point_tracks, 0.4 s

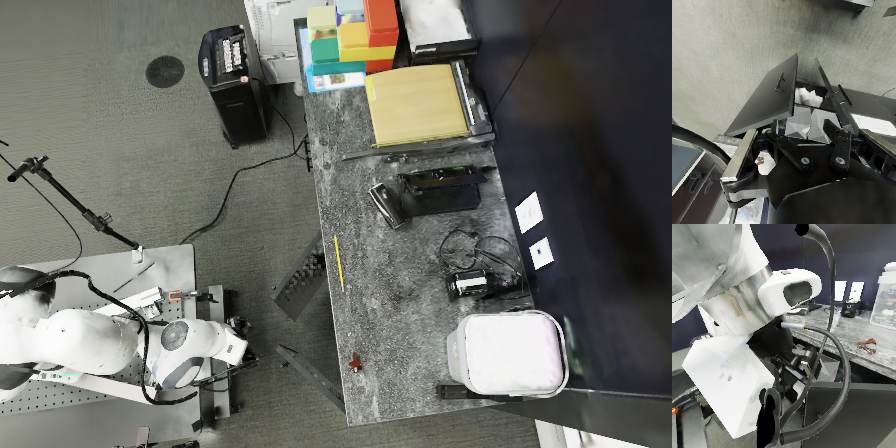R -233 351 1348, 40 28 87, -30 -86 42, 77. Camera 1427, 0 -30 -95
0: (232.3, 340.8, 1.244)
1: (260.6, 359.5, 1.328)
2: (253.0, 327.5, 1.369)

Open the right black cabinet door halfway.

0: (234.0, 341.4, 1.241)
1: (262.5, 361.7, 1.323)
2: (254.4, 327.6, 1.368)
